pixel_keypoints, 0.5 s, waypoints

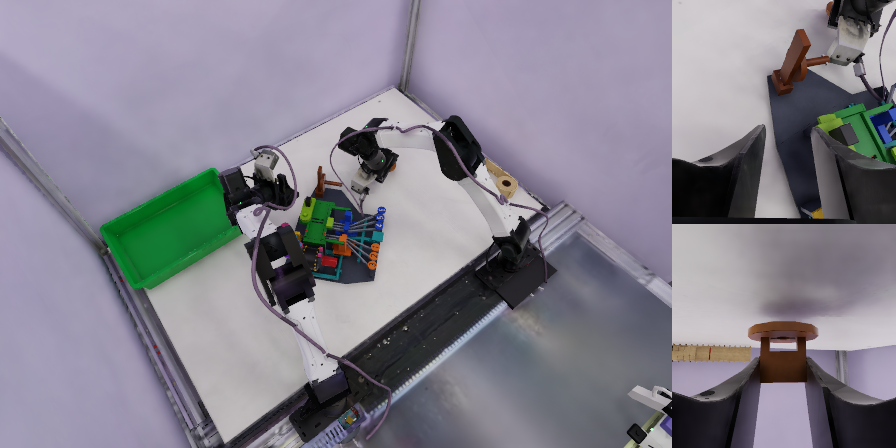R 167 -207 1349, 30 14 94, -80 -50 33, 36. L -131 -93 1169, 57 -46 68, 82 28 -49, 43. Camera 1055, 0 -55 -83

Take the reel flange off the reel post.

R544392513553411517549407508 L424478500463455498444445502
